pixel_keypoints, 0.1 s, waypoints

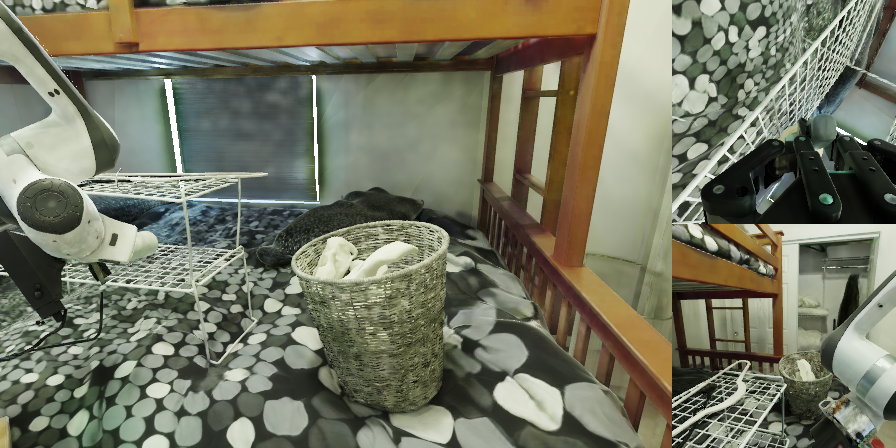R -488 64 797, -41 26 88, -57 -82 -2, 18. Camera 524, -1 -95 -30

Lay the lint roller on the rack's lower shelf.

R254538551268554549263543549
